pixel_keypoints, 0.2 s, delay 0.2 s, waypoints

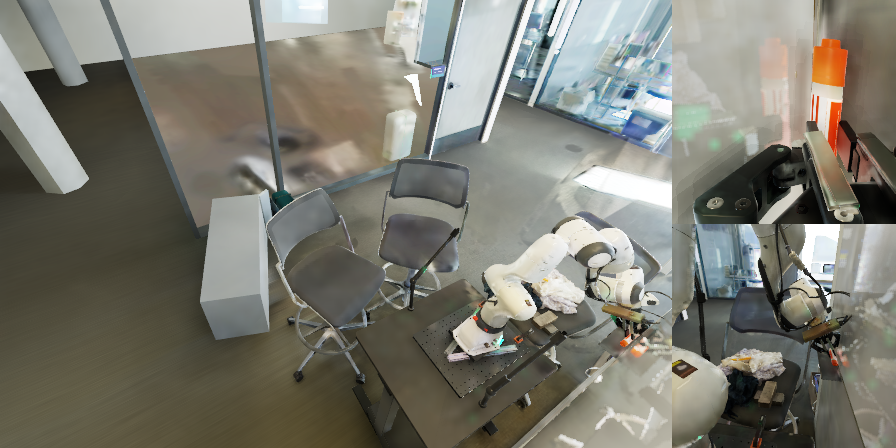R 1312 498 1431, 25 93 26, -42 -14 90, 19. Camera 1484, 0 -75 -66

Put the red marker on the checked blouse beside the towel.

R790629499794666505788662493
